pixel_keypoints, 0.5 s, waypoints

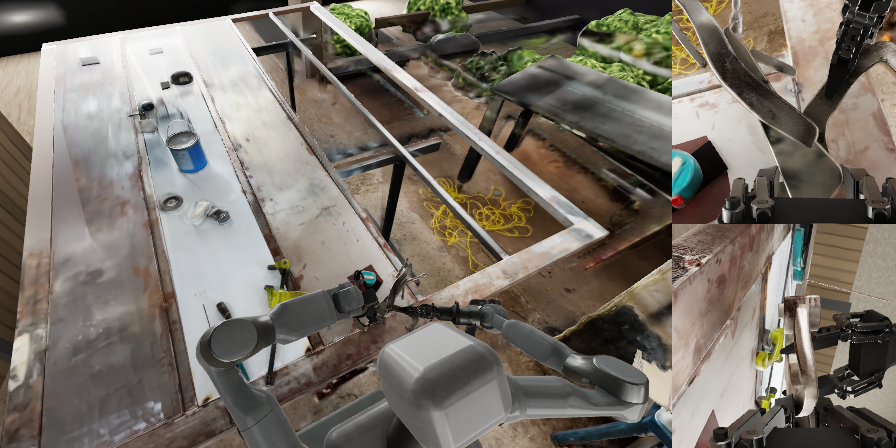R 230 301 1136, -98 -4 19, -15 -46 -87, 15. L 161 310 1150, 49 30 82, 29 83 -47, 53. Camera 1178, 0 -64 -77

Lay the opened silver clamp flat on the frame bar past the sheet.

R600628505565625498565624509 L531624500547636508542621493
